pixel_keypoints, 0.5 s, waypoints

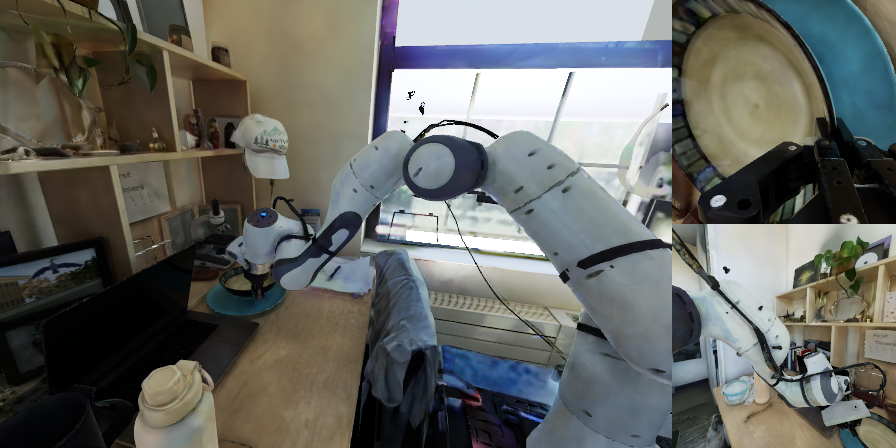R -257 219 860, -25 68 69, 32 73 -60, 8. Camera 546, 4 -95 -31

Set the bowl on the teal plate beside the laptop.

R421579506420606504421613511
